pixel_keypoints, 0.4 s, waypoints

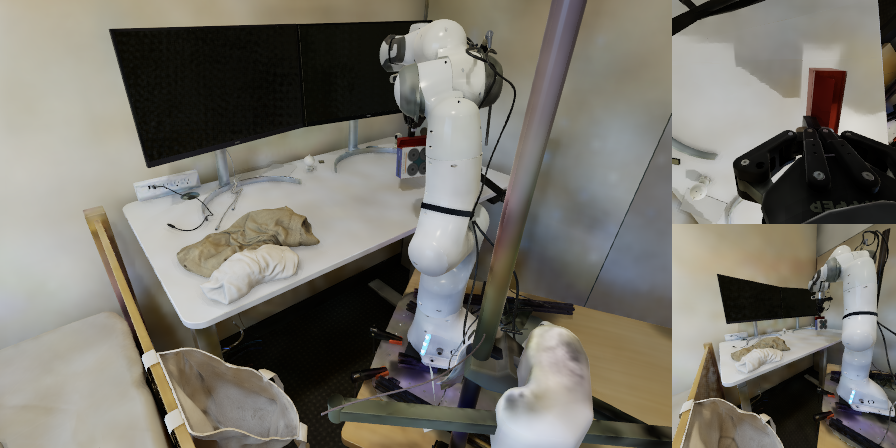R 269 -319 1322, 0 86 51, 31 48 -82, 2. Camera 609, 0 -86 -51

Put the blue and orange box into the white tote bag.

R556314454553367453554369460
